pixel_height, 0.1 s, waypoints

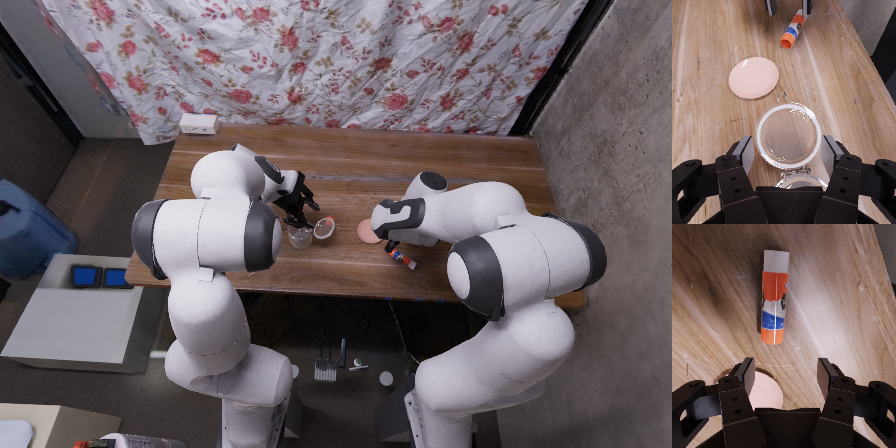R 198 1045 581, -16 99 2, -53 -7 -84, 52. L -56 992 641, 64 77 -8, -23 9 -97, 56. Camera 1141, 1 85 53, 100 -2 0

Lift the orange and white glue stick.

R403249071498507486501 L315211151509530511501
